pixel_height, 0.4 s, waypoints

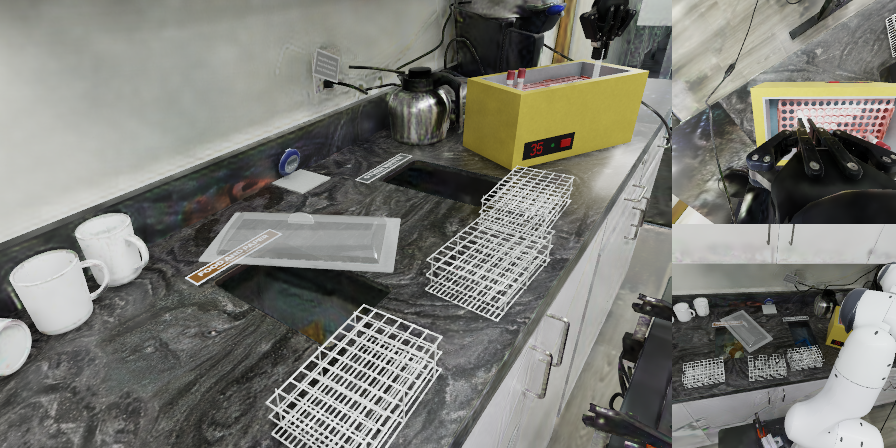R 560 207 1051, 0 100 0, -94 0 -35, 12. Camera 414, -3 49 87, 100 7 0

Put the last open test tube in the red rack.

R599053207500499500488
